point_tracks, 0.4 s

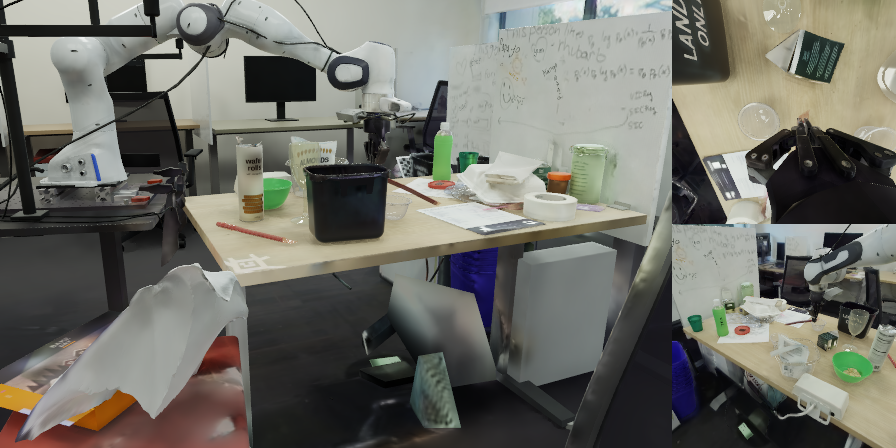R 110 -140 1490, -2 96 27, -32 -26 91, 6. Camera 382, 0 -96 -27
0: (377.1, 130.2, 1.457)
1: (377.2, 174.5, 1.477)
2: (373.6, 172.9, 1.502)

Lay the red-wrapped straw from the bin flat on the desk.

0: (369.2, 148.1, 1.468)
1: (369.5, 191.7, 1.491)
2: (366.7, 190.2, 1.510)
